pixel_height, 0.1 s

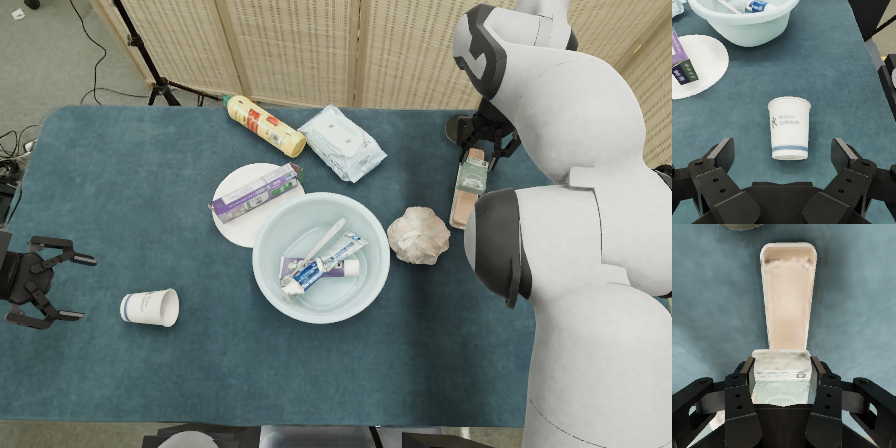R 308 775 464, -13 88 -46, 96 0 -28, 45. L -426 718 172, 70 71 -1, -2 1 -100, 85. Camera 860, 1 93 38, 100 -1 0

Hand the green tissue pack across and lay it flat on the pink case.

R481160088501498500460 L084291140499501499500
